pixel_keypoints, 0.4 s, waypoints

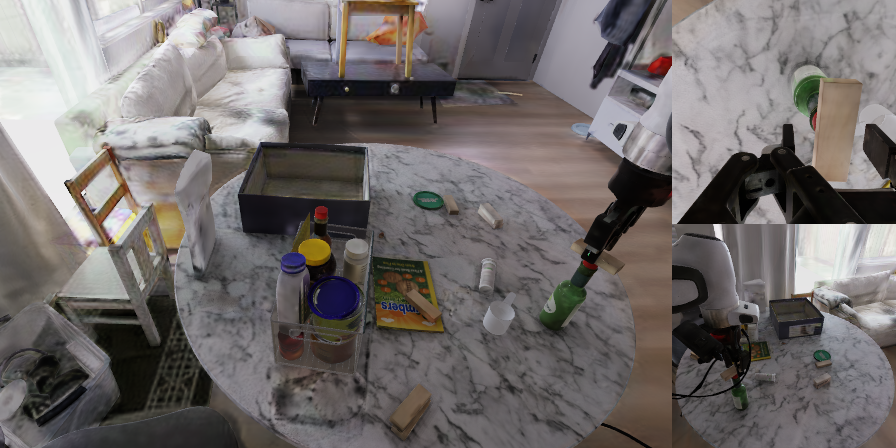R 442 44 615, -3 78 63, -82 34 -46, 55. Camera 595, 5 -78 -63

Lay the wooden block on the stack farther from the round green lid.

R800456494771534492749556496
